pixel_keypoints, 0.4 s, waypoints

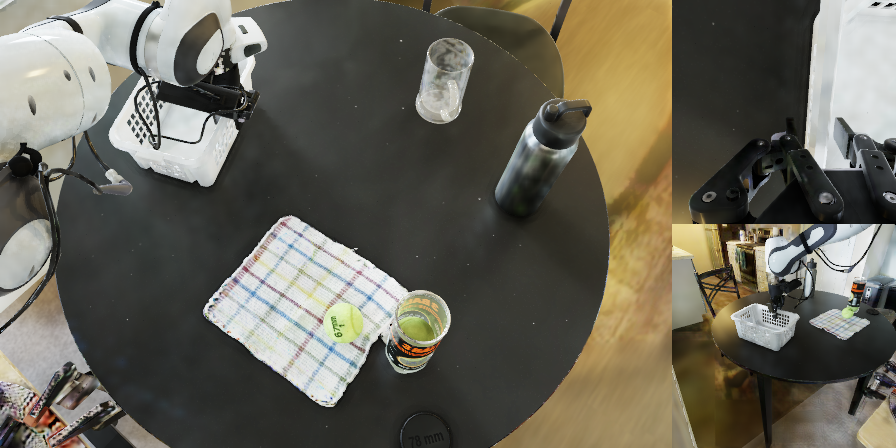R -204 -198 1069, -2 46 89, -96 -26 12, 40. Camera 950, 0 -45 -89

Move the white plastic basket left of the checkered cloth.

R384277500401344503391340499
